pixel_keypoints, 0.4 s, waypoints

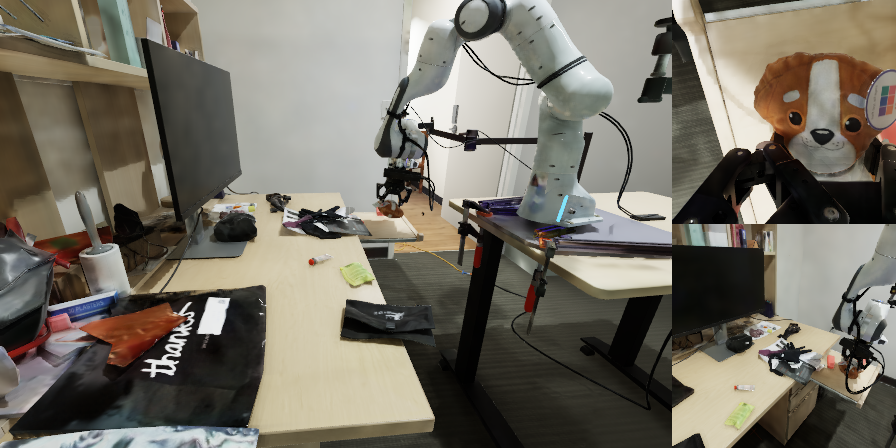R 219 -63 1277, -12 92 37, -99 -14 4, 60. Camera 397, 0 -94 -35

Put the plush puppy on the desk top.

R560432492560476490550475490
